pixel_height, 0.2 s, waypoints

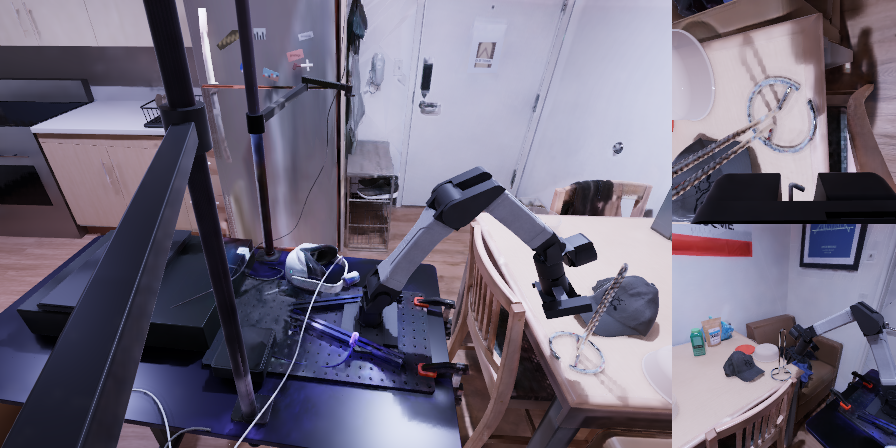R 583 684 670, 43 89 -12, -88 45 15, 2. Camera 831, 0 54 84, 100 0 0

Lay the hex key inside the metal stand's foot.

R563323091499506496498
